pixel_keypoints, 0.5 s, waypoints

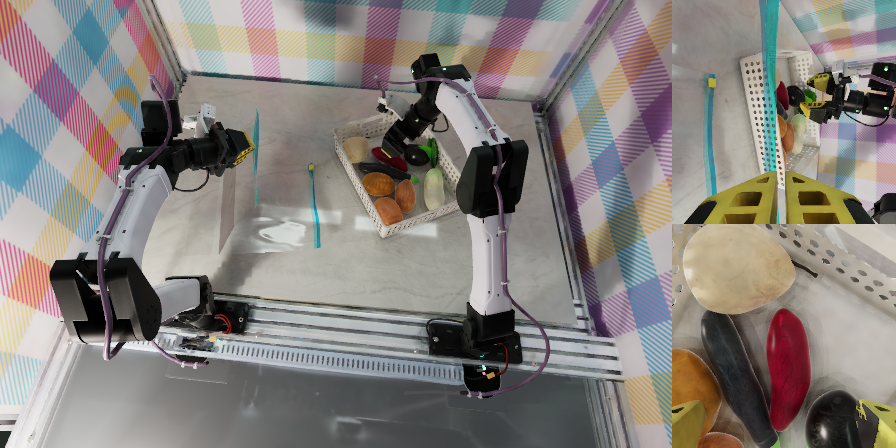R 157 -218 975, -35 30 89, 56 -69 45, 81. L -184 -164 795, 72 -24 65, 50 -47 -73, 3. Camera 860, 2 -47 -88

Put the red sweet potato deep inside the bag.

R587337505552390506569358502 L350398489410380472408388468
